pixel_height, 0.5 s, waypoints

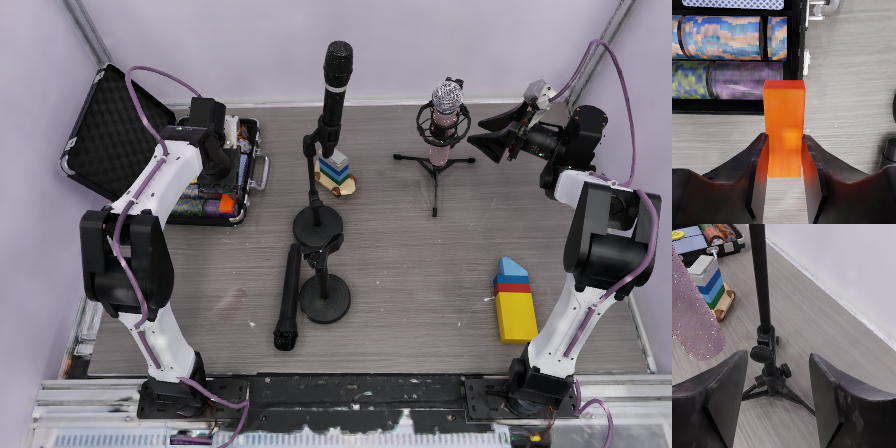R 272 766 648, -85 1 53, 53 2 85, 47. L -253 845 559, 0 92 39, 100 2 -5, 25. Camera 964, -2 87 49, 100 3 0

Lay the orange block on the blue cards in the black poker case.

R481129204502500500499 L214154102492502499475
